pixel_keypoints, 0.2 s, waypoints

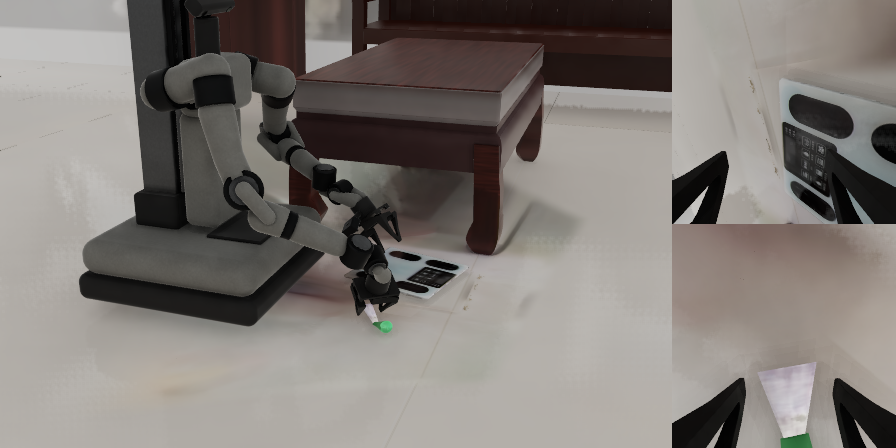R 83 210 1892, -16 70 70, 94 -10 32, 57. L 139 52 1993, 59 81 -9, -59 50 64, 65. Camera 875, 0 -94 -34

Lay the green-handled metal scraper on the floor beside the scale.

R543580499521630500547623499 L526474499543542500564516498
